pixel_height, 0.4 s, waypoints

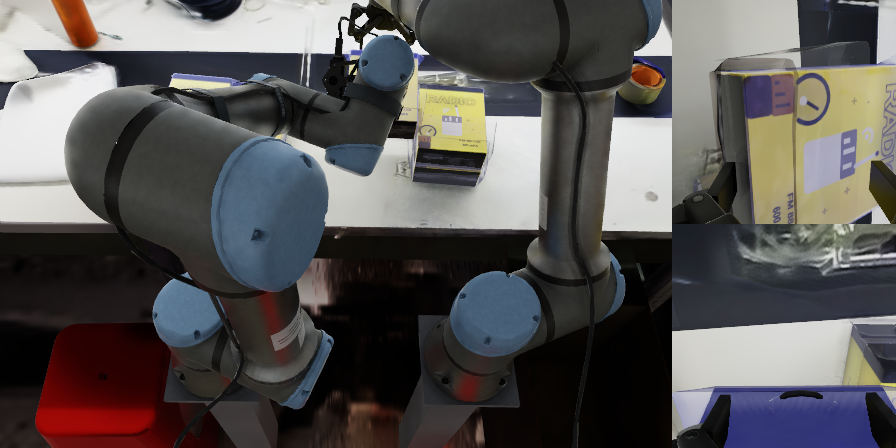R 100 833 926, -2 97 -25, 100 1 -8, 87. L 88 806 767, 5 84 54, 7 -55 83, 88. Camera 997, 0 85 53, 100 0 0

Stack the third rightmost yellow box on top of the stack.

R396057168499501499501 L395103195501500500499
